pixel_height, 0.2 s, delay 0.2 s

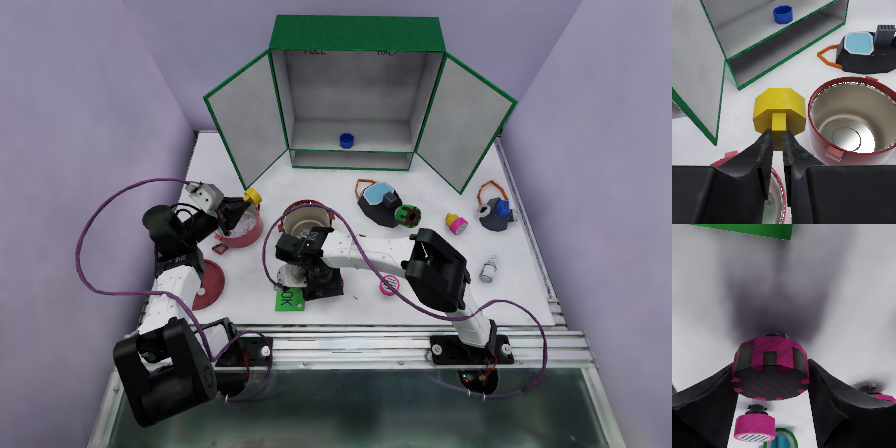R -7 822 275, 1 100 0, -16 0 99, 52. L -232 641 424, 67 4 74, 74 11 -67, 9. Camera 850, 0 87 49, 100 0 0

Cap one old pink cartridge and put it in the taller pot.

R335283051500499503459 L253208216505514498491
